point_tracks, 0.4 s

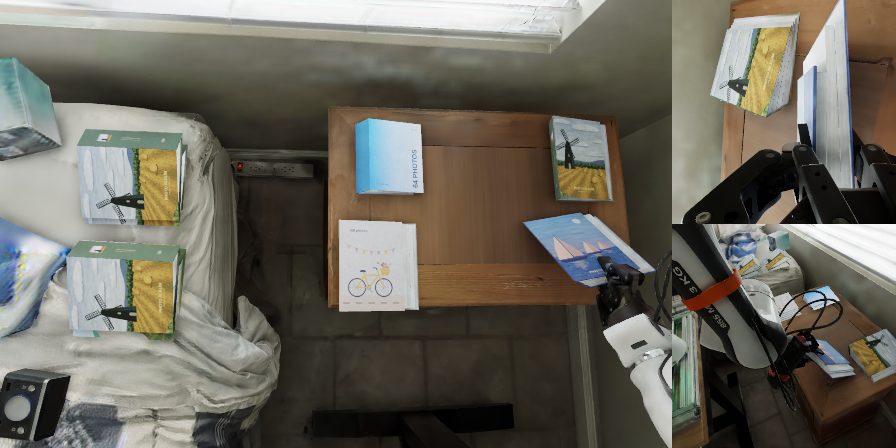R 496 82 837, 5 -63 78, 6 78 63, 26. Camera 876, 8 -16 -98
0: (632.7, 319.4, 0.744)
1: (607.1, 259.0, 0.823)
2: (599.3, 276.9, 0.852)

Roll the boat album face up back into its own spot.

0: (632.4, 315.9, 0.744)
1: (605.4, 260.6, 0.830)
2: (601.6, 268.5, 0.843)
